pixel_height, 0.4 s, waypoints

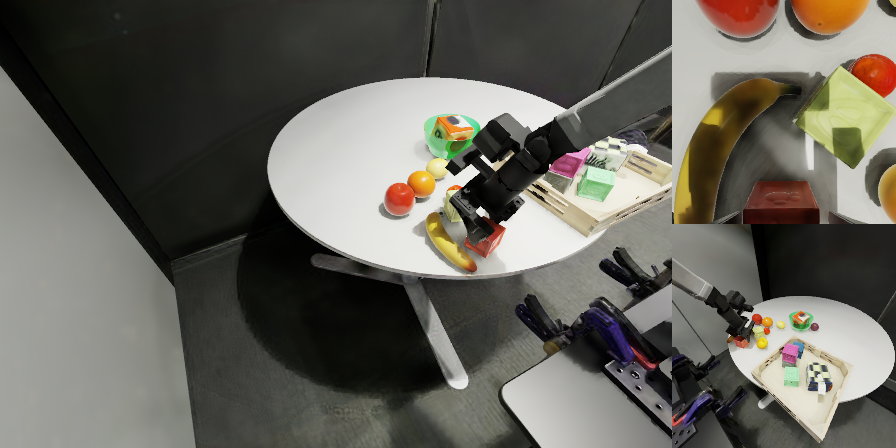R 273 520 469, -25 92 29, 75 0 66, 74. Camera 559, -6 71 70, 100 8 0

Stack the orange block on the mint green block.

R486233037499500500498
